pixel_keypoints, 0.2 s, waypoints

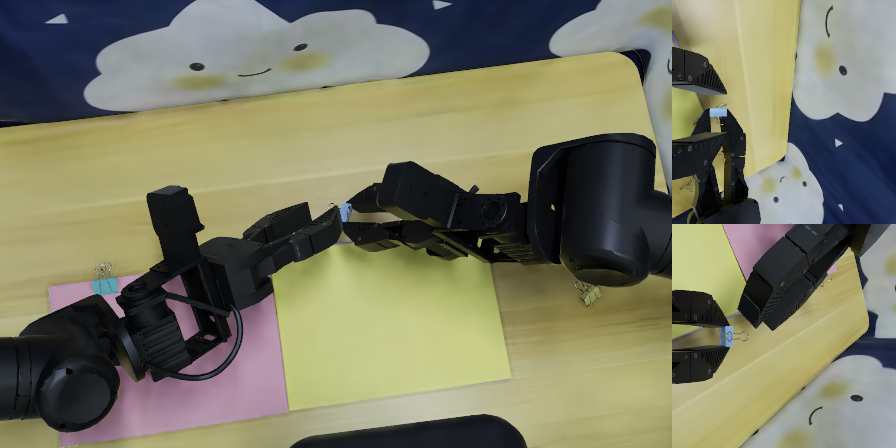R 26 -9 942, -62 -1 79, 29 -93 21, 22. L -21 -8 900, 63 -41 66, 75 10 -65, 45. Camera 1018, 0 -22 -98

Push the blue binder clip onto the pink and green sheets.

R588490499517508500524470498 L412556500504494498462486502
